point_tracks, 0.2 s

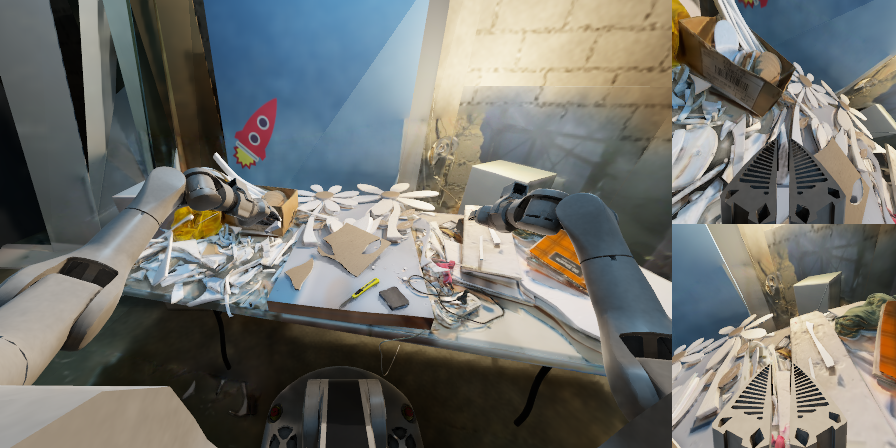R 493 -14 820, 17 4 98, 91 39 -17, 31. L -225 -12 863, 28 21 94, 86 -50 -14, 18. Base. Camera 601, 0 -86 -51
0: (493.7, 217.7, 0.702)
1: (469.3, 217.2, 0.824)
2: (484.1, 222.8, 0.815)
10: (255.5, 212.2, 0.750)
11: (279.1, 218.1, 0.860)
12: (270.7, 223.2, 0.865)
base: (0.000, 0.000, 0.000)

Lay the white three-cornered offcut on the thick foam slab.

0: (479.1, 217.3, 0.700)
1: (453.0, 215.5, 0.821)
2: (465.8, 222.8, 0.818)
10: (263.4, 214.8, 0.740)
11: (288.8, 216.6, 0.845)
12: (282.5, 222.5, 0.853)
